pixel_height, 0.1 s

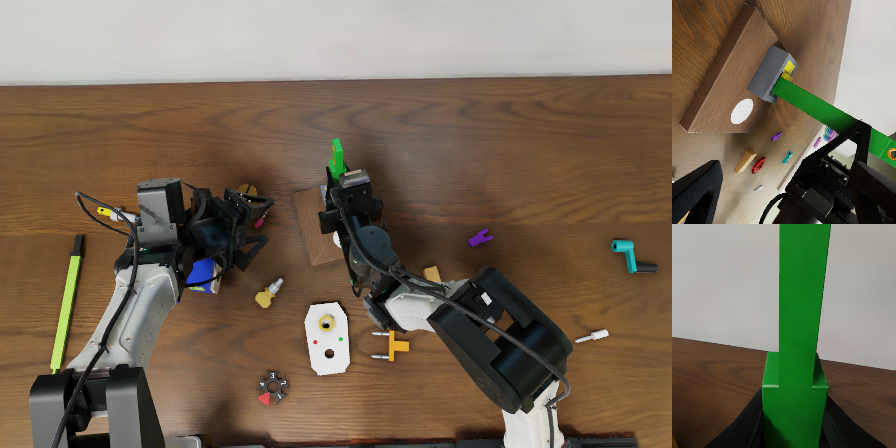R 4 763 402, -27 0 96, 96 0 27, 24. L -115 783 322, 69 54 48, 20 -79 58, 70. Camera 932, 0 93 38, 100 0 0

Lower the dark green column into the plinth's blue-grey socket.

R337172167500500500476 L264221149500500500499
